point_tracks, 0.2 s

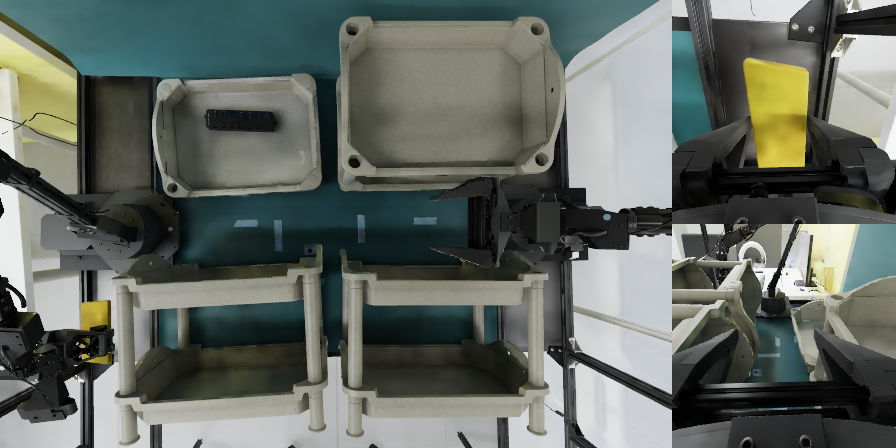R 169 -2 570, -100 0 -5, 0 -100 0, 74. L -531 246 742, -13 12 98, -99 6 -14, 57. Camera 857, 3 -3 -100
0: (505.9, 222.9, 0.575)
1: (436.5, 250.8, 0.570)
2: (436.5, 195.2, 0.569)
10: (56.7, 349.8, 0.623)
11: (75.1, 338.0, 0.736)
12: (113.1, 334.2, 0.747)

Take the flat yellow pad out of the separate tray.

10: (75.4, 342.0, 0.684)
11: (101.3, 328.7, 0.801)
12: (117.4, 328.0, 0.805)
